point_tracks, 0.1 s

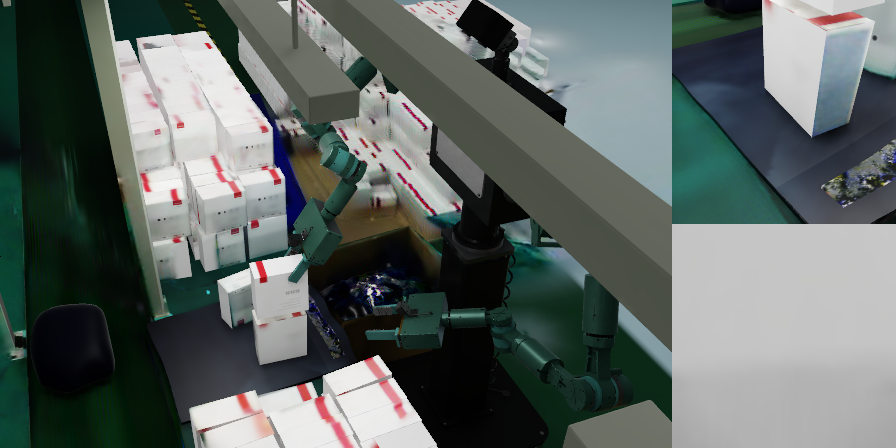R -108 108 1827, -54 77 35, -28 -55 79, 63. L 95 236 1797, -94 9 32, 23 -55 81, 80. Camera 1403, 0 -83 -56
0: (317.4, 230.6, 1.786)
1: (295.5, 278.9, 1.795)
2: (287.5, 258.4, 1.860)
10: (424.8, 320.2, 1.758)
11: (379.3, 309.3, 1.837)
12: (371.6, 336.5, 1.757)

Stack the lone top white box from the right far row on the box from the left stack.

0: (317.5, 233.4, 1.791)
1: (294.7, 279.2, 1.807)
2: (288.3, 263.2, 1.858)
10: (424.7, 320.2, 1.757)
11: (379.3, 309.3, 1.837)
12: (371.6, 336.6, 1.756)
